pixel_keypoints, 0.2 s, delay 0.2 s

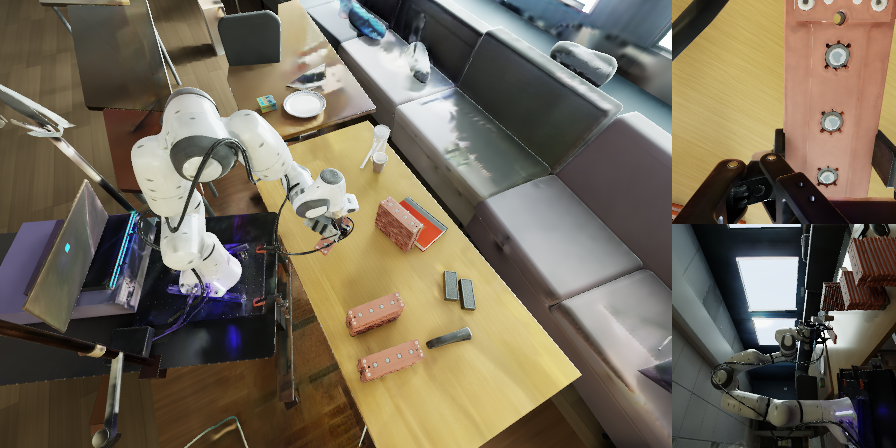R -9 38 1182, 1 53 84, -84 -45 30, 61. Camera 1173, 1 -54 -84

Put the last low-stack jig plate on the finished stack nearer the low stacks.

R507507448509537456502527449
